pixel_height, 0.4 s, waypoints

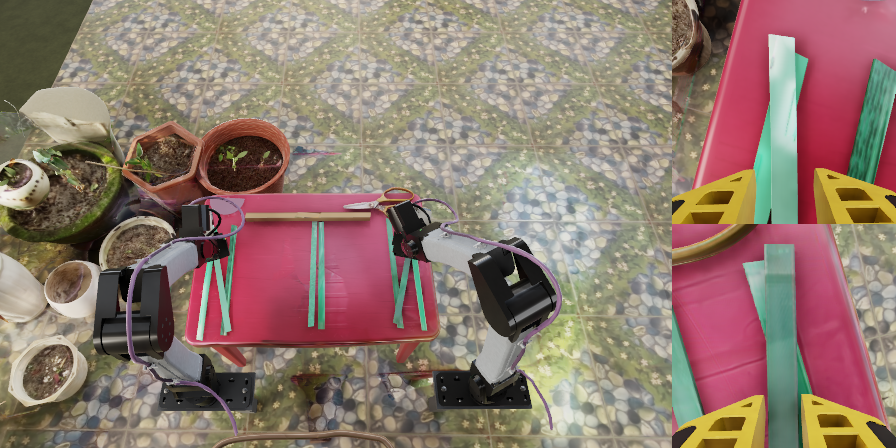R 189 976 451, 11 90 42, 97 -1 -23, 14. L -337 967 443, -12 89 44, 96 -1 28, 25. Camera 995, -1 88 47, 100 1 0

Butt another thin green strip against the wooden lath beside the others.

R393242061499493502486 L213247023499500500501
